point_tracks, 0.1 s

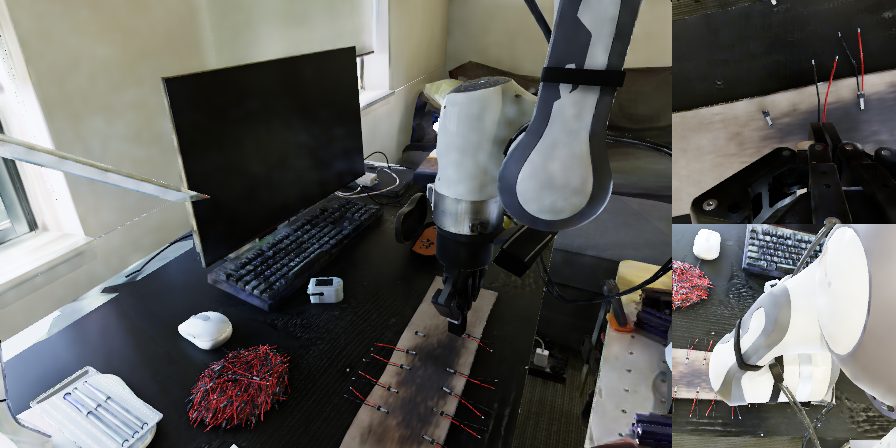R 178 148 684, 4 90 43, -62 36 -69, 4. Camera 497, -5 -90 -44
0: (463.7, 253.7, 0.632)
1: (461.3, 321.0, 0.693)
2: (453.9, 329.5, 0.676)

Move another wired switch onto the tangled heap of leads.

0: (454.7, 255.9, 0.631)
1: (452.4, 323.5, 0.690)
2: (446.2, 330.8, 0.676)
